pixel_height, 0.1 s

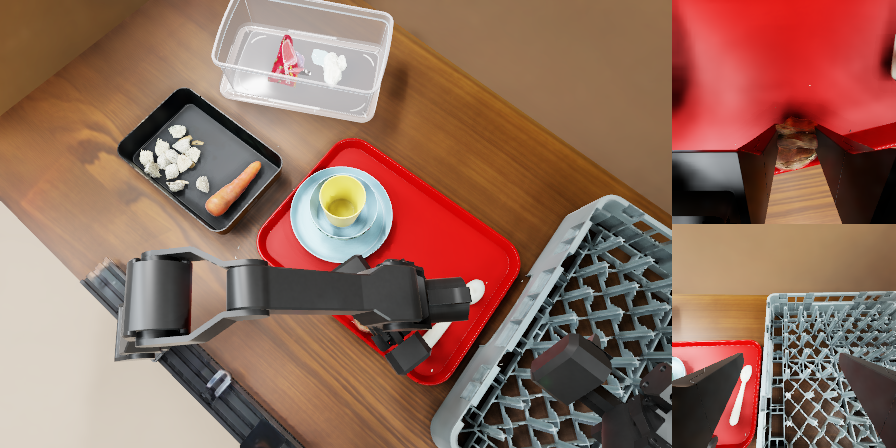R 311 468 -9, 48 64 60, 77 1 -63, 86. L 72 739 73, 0 100 0, 58 0 -82, 28. Camera 762, 1 95 31, 100 -1 0

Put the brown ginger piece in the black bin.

R631372294 L375317042500500500497
